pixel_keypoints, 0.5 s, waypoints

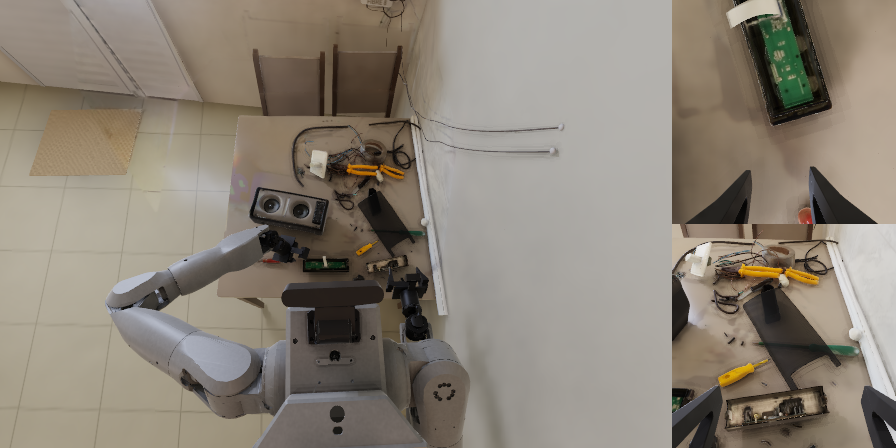R 235 163 1182, -4 -73 68, 100 -3 2, 89. L -165 125 1356, 35 37 86, -29 92 -28, 35. Camera 1413, 1 -33 -95

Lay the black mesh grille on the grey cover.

R574616500552571500583569500 L501522477505548482514527480
